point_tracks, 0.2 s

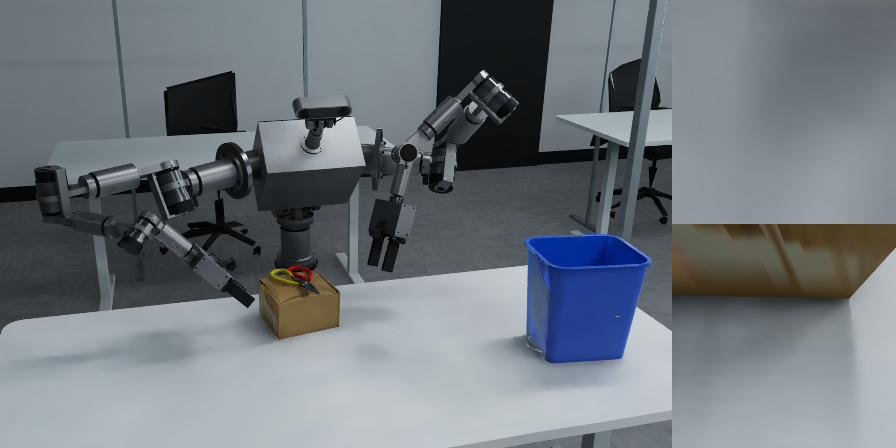R -228 175 1741, 68 62 39, 36 18 -92, 71. L 116 103 1841, -24 97 3, -41 -13 90, 69. Base. Camera 870, 0 -94 -34
0: (206.5, 266.2, 1.694)
1: (238.9, 290.5, 1.782)
2: (247.7, 300.7, 1.699)
10: (391.7, 218.7, 1.837)
11: (372.7, 260.7, 1.881)
12: (388.9, 266.8, 1.801)
base: (0.000, 0.000, 0.000)

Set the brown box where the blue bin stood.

0: (206.9, 272.8, 1.702)
1: (239.3, 296.6, 1.791)
2: (250.0, 304.7, 1.708)
10: (375.3, 226.8, 1.859)
11: (356.0, 267.6, 1.903)
12: (371.8, 274.5, 1.823)
base: (0.000, 0.000, -0.001)
